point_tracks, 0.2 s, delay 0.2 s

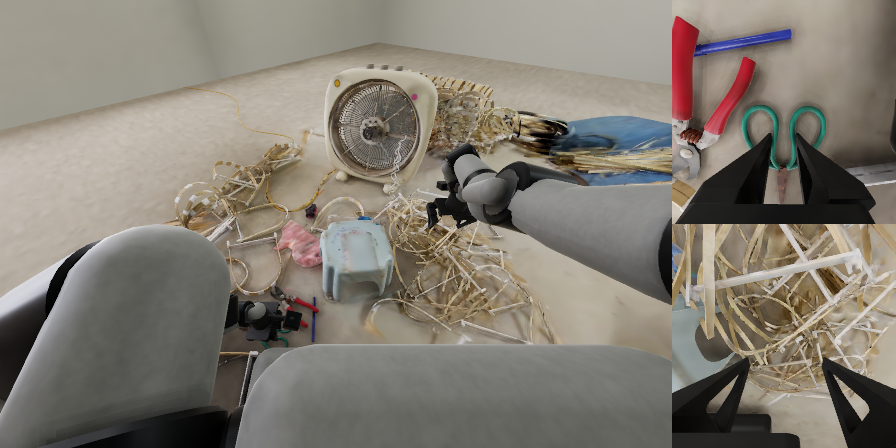R 346 4 758, 0 64 77, 100 -2 2, 89. L -176 319 694, 23 71 67, -13 70 -70, 30. Base. Camera 733, 0 -70 -72
0: (459.4, 198.1, 0.666)
1: (427.4, 225.6, 0.757)
2: (461.2, 225.0, 0.759)
10: (257.4, 314.5, 0.613)
11: (273.3, 341.9, 0.676)
12: (278.5, 324.5, 0.711)
base: (0.000, 0.000, 0.000)

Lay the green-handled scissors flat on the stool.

0: (459.4, 198.0, 0.666)
1: (427.4, 225.6, 0.757)
2: (461.2, 225.0, 0.759)
10: (253.1, 302.4, 0.580)
11: (271.1, 329.3, 0.649)
12: (275.5, 315.0, 0.677)
